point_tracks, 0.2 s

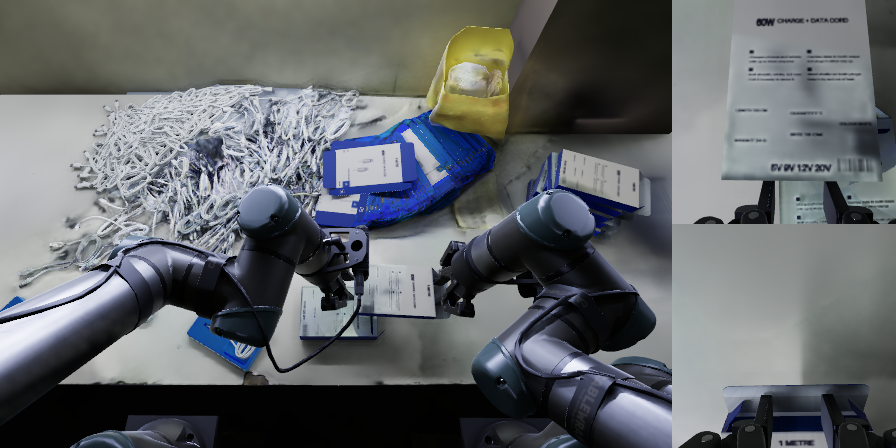R 199 129 710, -21 46 87, -5 88 -48, 35. L 22 121 716, 37 46 81, -5 88 -48, 35. Camera 768, -1 -47 -88
0: (473.2, 269.7, 0.606)
1: (439.0, 278.0, 0.723)
2: (441.5, 306.0, 0.697)
10: (322.5, 264.0, 0.619)
11: (347.2, 301.0, 0.703)
12: (348.1, 273.6, 0.729)

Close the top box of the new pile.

0: (472.0, 267.8, 0.603)
1: (437.3, 276.4, 0.719)
2: (439.7, 304.2, 0.694)
10: (323.3, 263.3, 0.618)
11: (348.2, 300.2, 0.702)
12: (349.1, 272.9, 0.727)
